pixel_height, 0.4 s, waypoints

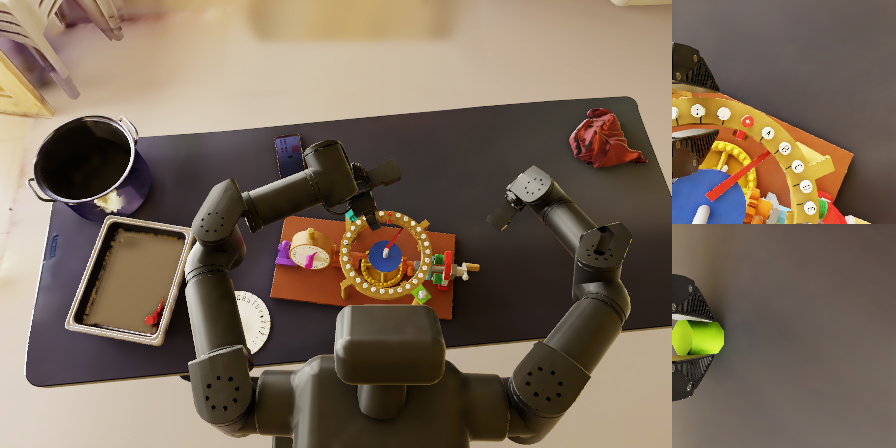R 532 1330 643, 38 86 32, -64 0 77, 31. L 74 1223 534, 25 97 7, 29 -1 -96, 35. Camera 1351, -2 92 39, 100 2 0

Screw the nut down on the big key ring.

R529195031500500500469 L371212165500500501501
